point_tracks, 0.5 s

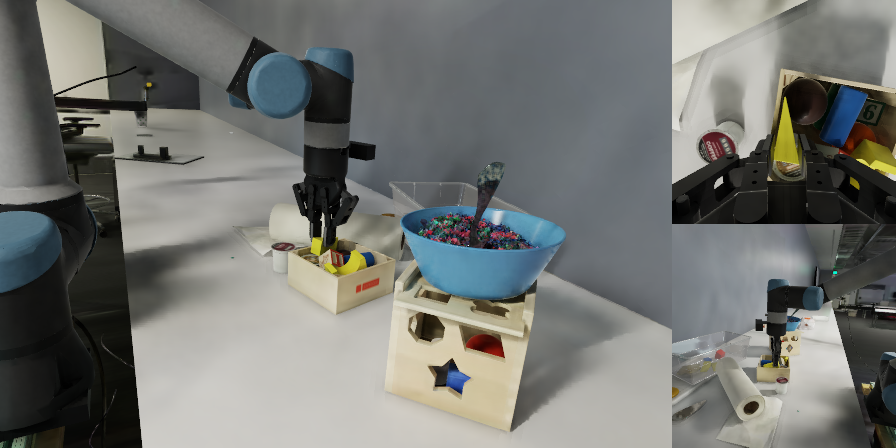R -24 17 789, -5 95 31, 77 24 -59, 22. Camera 350, 5 -95 -31
0: (325.6, 166.1, 0.752)
1: (313.7, 230.6, 0.802)
2: (331.5, 236.6, 0.777)

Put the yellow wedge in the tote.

0: (366.9, 119.3, 0.765)
1: (355.9, 186.1, 0.810)
2: (364.8, 188.6, 0.799)
